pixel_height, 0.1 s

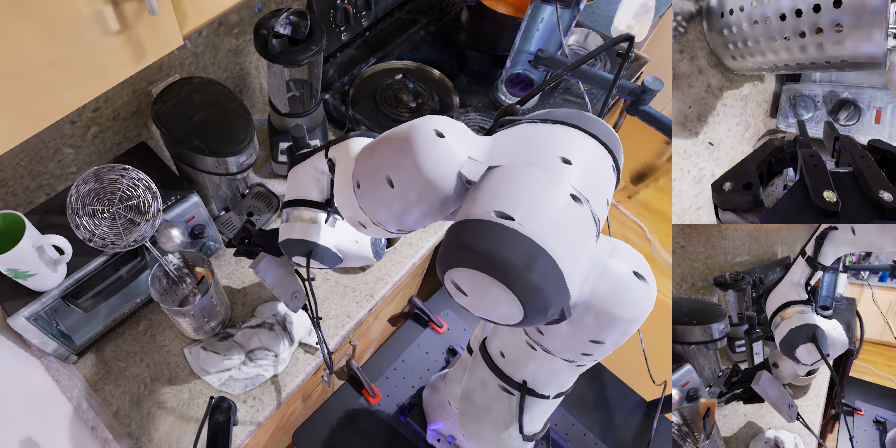R -197 885 458, -80 55 24, -49 -83 28, 24. Camera 1013, 1 86 50, 100 -1 0

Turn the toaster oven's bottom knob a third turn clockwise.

R227255107514501494501
